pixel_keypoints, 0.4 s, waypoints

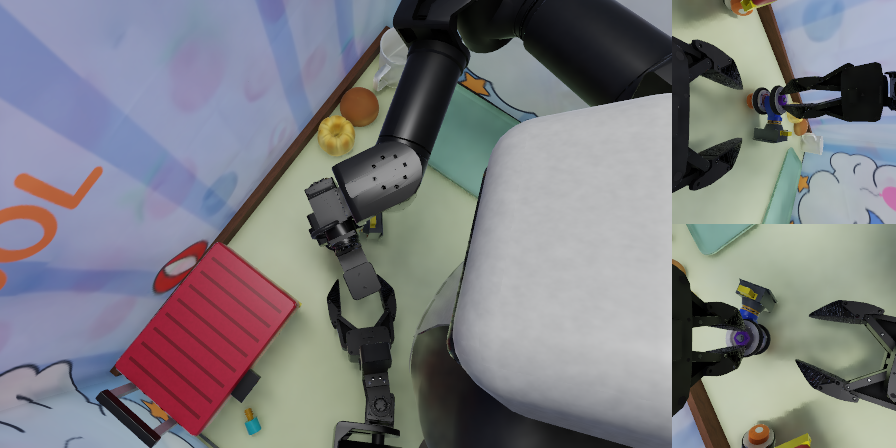R 2 15 784, 2 13 99, -91 40 -3, 22. L 44 112 798, -11 -83 55, 99 -12 3, 76. Camera 871, 0 -21 -98

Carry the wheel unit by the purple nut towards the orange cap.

R499501504506507504494516504 L530665500545576500497585500
